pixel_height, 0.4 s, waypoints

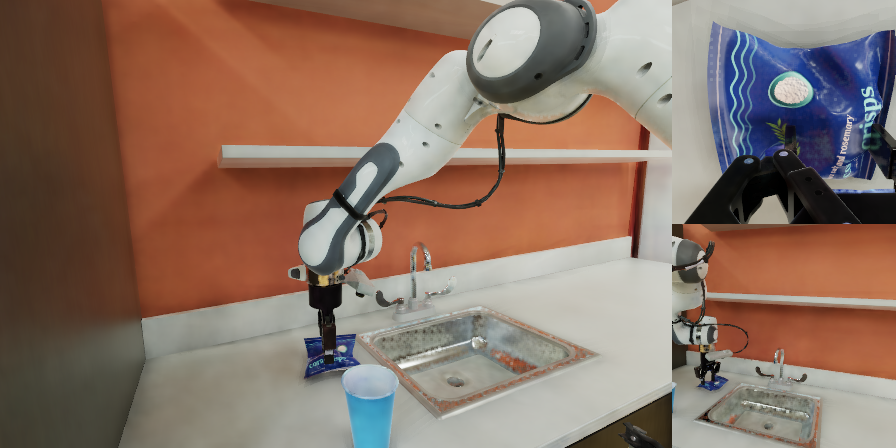R -34 382 697, 0 100 -2, 13 -1 -99, 56. Camera 425, 0 12 99, 100 4 0

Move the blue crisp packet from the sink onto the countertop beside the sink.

R327330100499500499503
